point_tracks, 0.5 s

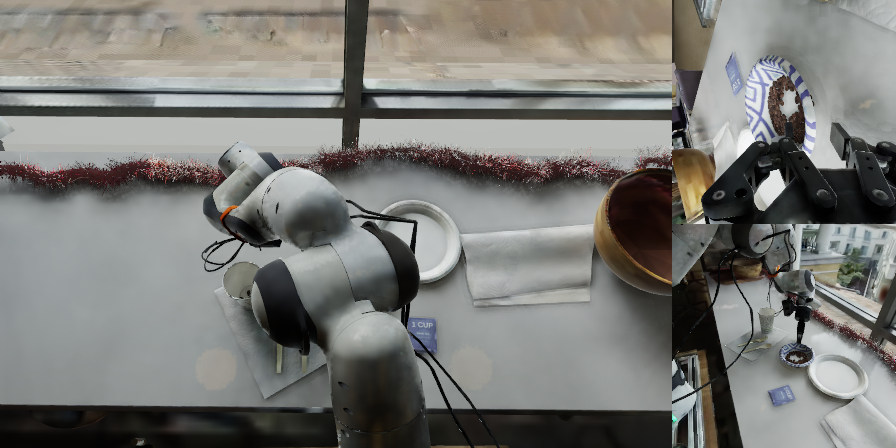R -6 82 1088, 64 68 34, -52 6 85, 44. Camera 1039, 0 -46 -89
0: (299.4, 223.9, 1.047)
1: (340.4, 258.4, 1.060)
2: (326.5, 258.3, 1.115)

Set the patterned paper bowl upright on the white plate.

0: (299.6, 224.0, 1.047)
1: (341.0, 257.8, 1.061)
2: (327.4, 257.7, 1.116)
